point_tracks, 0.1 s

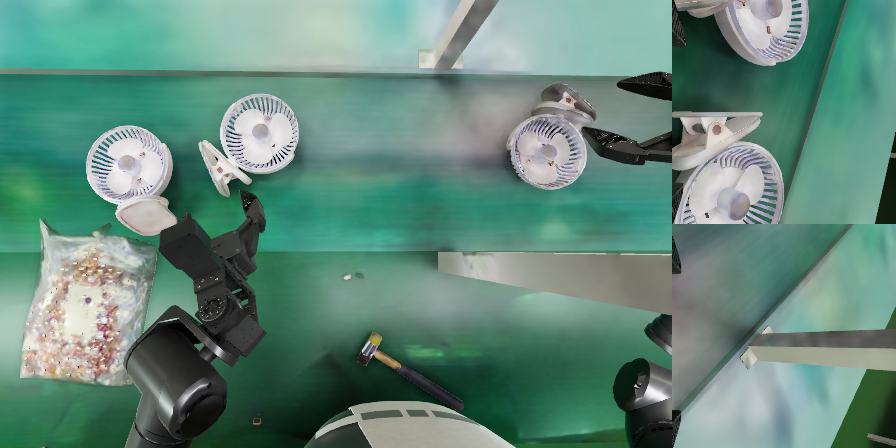R 415 -190 610, -63 -47 62, 64 -76 8, 92. L -209 -41 655, -30 -69 66, 92 -40 1, 92. Camera 782, 3 -7 -100
0: (685.0, 128.5, 0.535)
1: (574.3, 131.2, 0.605)
2: (615.8, 79.4, 0.614)
10: (222.0, 251.5, 0.577)
11: (244.7, 187.1, 0.656)
12: (184.5, 213.0, 0.655)

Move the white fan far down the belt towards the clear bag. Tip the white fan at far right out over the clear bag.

0: (671.6, 102.4, 0.550)
1: (565.0, 120.7, 0.627)
2: (598.0, 66.4, 0.638)
10: (222.0, 251.5, 0.577)
11: (244.7, 187.1, 0.656)
12: (184.5, 212.9, 0.655)
